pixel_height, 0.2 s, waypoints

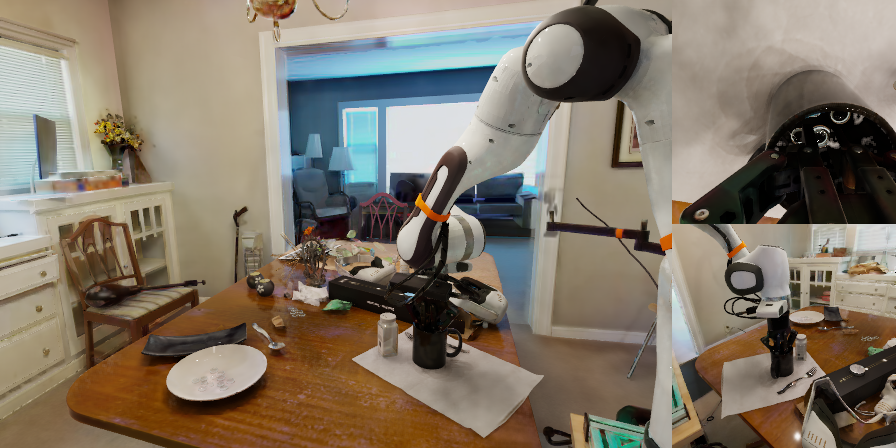R 225 449 841, 1 100 1, -79 0 61, 15. Camera 519, 0 19 98, 100 1 0

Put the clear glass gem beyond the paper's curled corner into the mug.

R430336070499500500505
